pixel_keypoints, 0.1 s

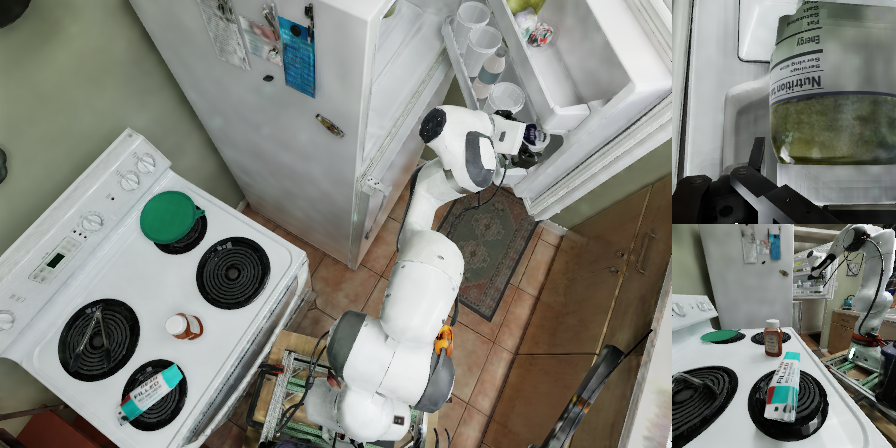R 476 -203 864, 85 -4 53, -25 -91 33, 87. Camera 1159, 0 -35 -94

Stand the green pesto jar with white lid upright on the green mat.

R662375521701409519682352520
